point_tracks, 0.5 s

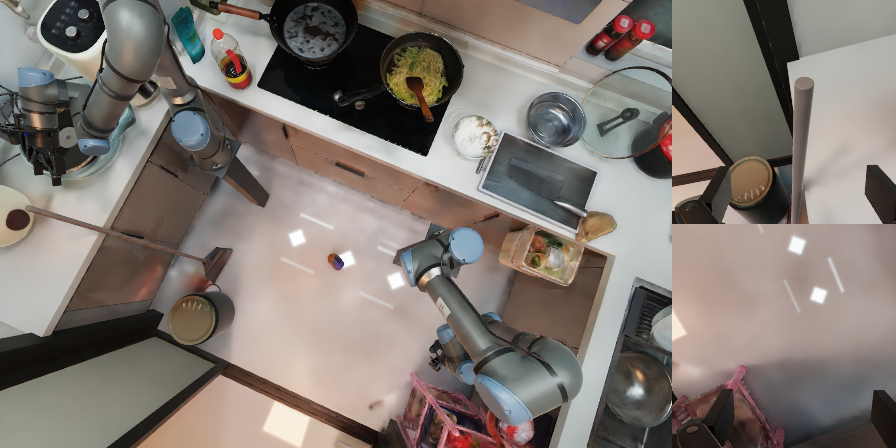R 444 545 1367, 0 15 99, 76 -65 10, 87. L -895 -135 990, -26 87 41, -87 -40 30, 87. Camera 2030, 0 -15 -99
0: (449.6, 358.4, 1.249)
1: (430.6, 359.7, 1.362)
2: (448.6, 342.5, 1.373)
10: (43.7, 142.9, 0.941)
11: (37.8, 174.6, 1.006)
12: (58.4, 187.0, 0.974)

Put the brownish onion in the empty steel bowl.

0: (402.1, 347.4, 1.344)
1: (385.1, 339.4, 1.464)
2: (408.3, 343.3, 1.461)
10: (43.8, 142.9, 0.941)
11: (37.8, 174.5, 1.006)
12: (58.5, 187.1, 0.974)
